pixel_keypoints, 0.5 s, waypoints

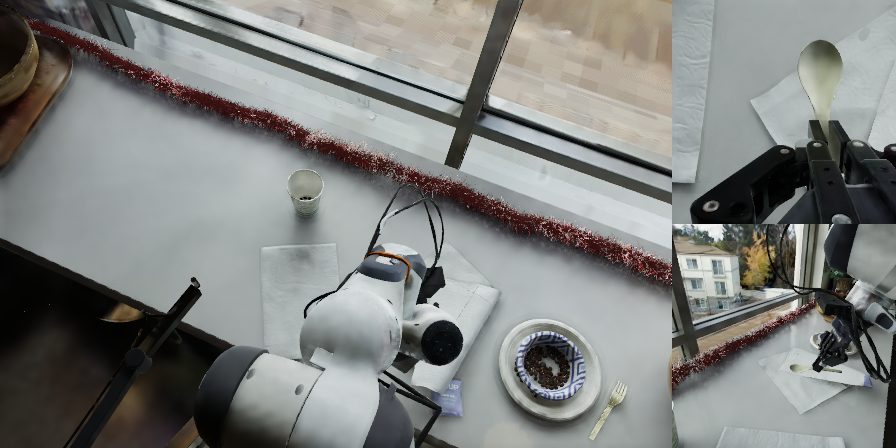R 140 188 1204, -7 2 100, 99 -12 7, 10. Camera 1270, 1 -45 -89

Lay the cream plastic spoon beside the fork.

R678742446659716454669720450
